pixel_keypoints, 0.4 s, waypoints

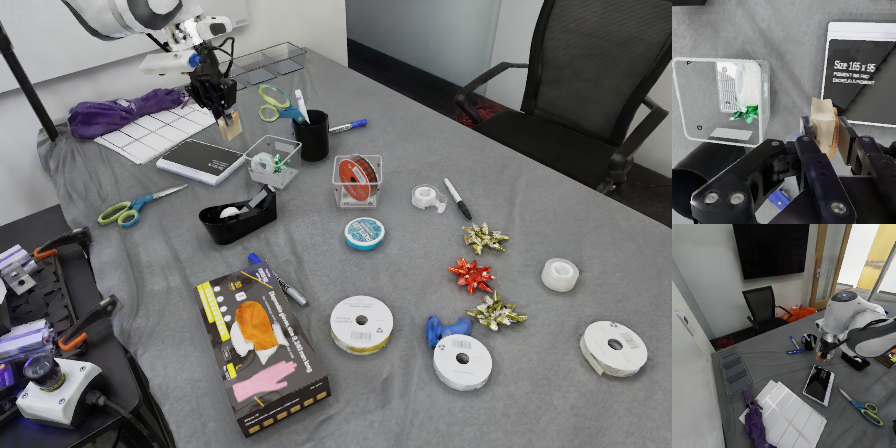R -252 -237 1001, 23 77 59, -85 -13 50, 24. Camera 615, -6 -74 -67

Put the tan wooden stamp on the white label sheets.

R319263571341337578336336564
